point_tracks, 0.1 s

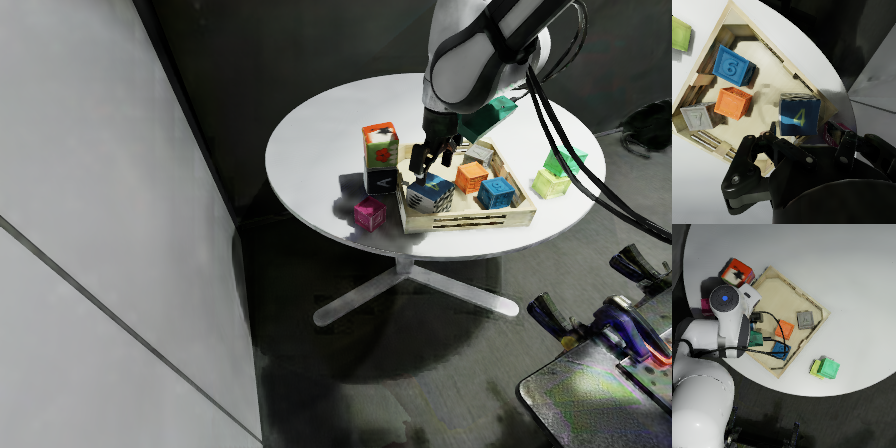R 216 -108 721, 8 70 71, -74 52 -43, 88. Camera 568, -9 -70 -71
0: (441.5, 126.1, 0.636)
1: (448.0, 164.8, 0.744)
2: (418.0, 187.0, 0.698)

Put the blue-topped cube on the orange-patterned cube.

0: (436.7, 140.5, 0.664)
1: (443.6, 175.9, 0.772)
2: (414.5, 197.8, 0.726)
